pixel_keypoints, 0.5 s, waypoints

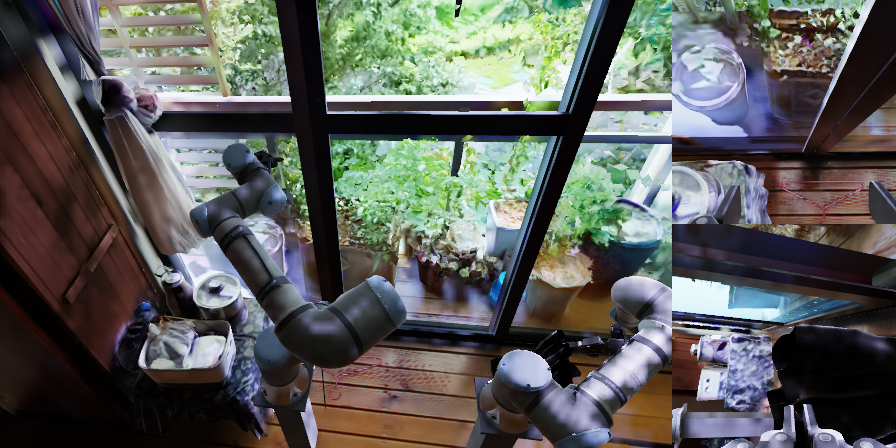R 906 464 1535, -90 2 44, 34 67 66, 9. L -198 -57 1270, 14 35 93, 99 2 -16, 88. Camera 1703, -7 -74 -67

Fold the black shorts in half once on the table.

R778692510741685512740688507
